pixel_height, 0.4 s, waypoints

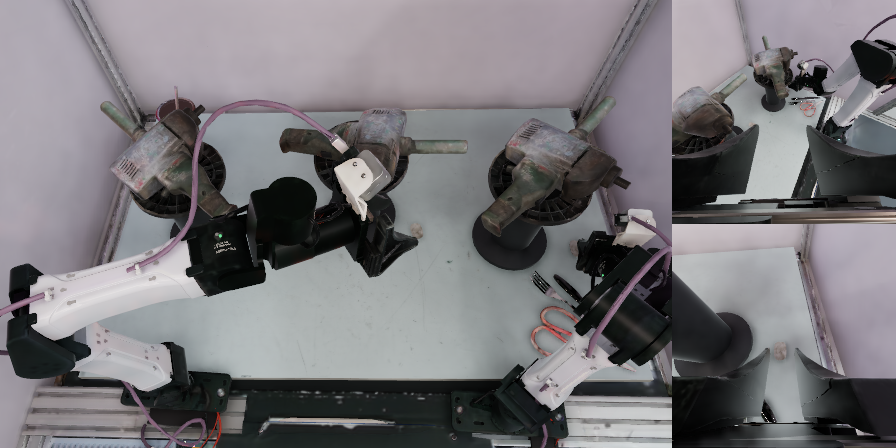R 489 896 492, 9 28 96, 99 2 -10, 40. L 60 588 366, 88 17 44, 46 -7 -89, 75. Camera 967, -3 85 52, 100 4 0

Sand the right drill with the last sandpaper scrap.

R601249111498497501501 L396220379500500500501
